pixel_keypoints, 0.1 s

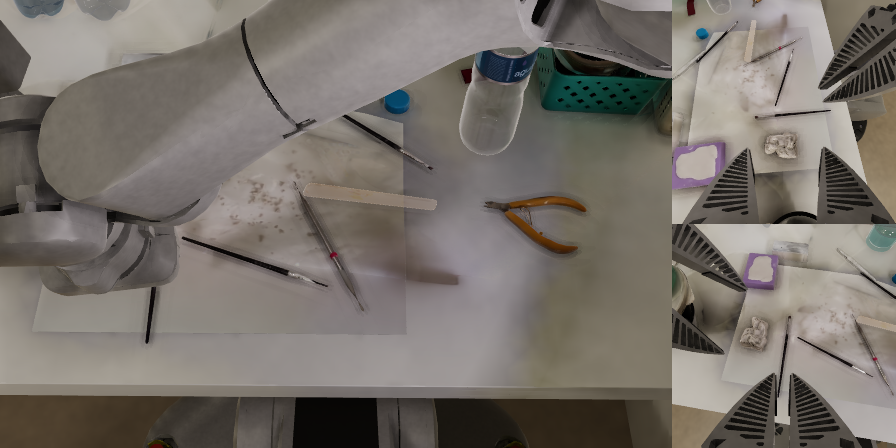R -180 43 805, -5 20 98, 99 -11 8, 17. L -273 -30 840, 38 53 76, -8 84 -54, 90. Camera 792, 0 -55 -84

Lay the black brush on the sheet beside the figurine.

R280533498283571498328564499 L134340499196533497228386501
